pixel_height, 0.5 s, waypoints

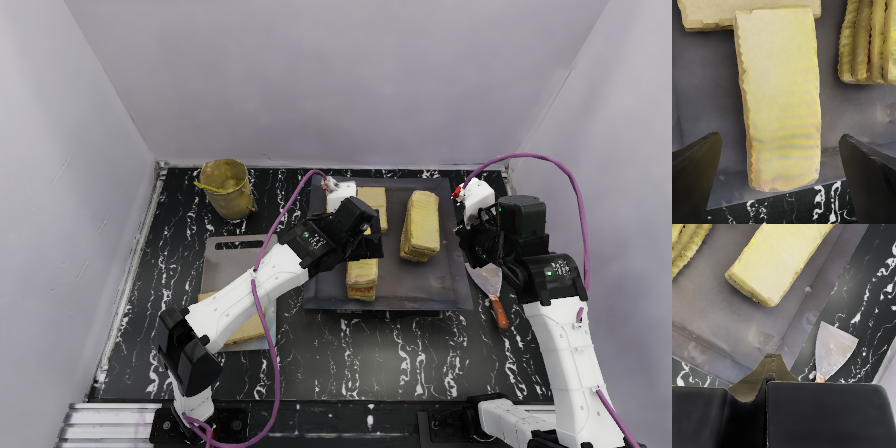R 279 681 391, -23 66 72, 87 -20 46, 0. L 63 752 422, 27 70 66, 95 -29 -8, 87. Camera 985, 2 85 53, 100 -3 0

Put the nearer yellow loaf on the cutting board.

L355256219497492510501
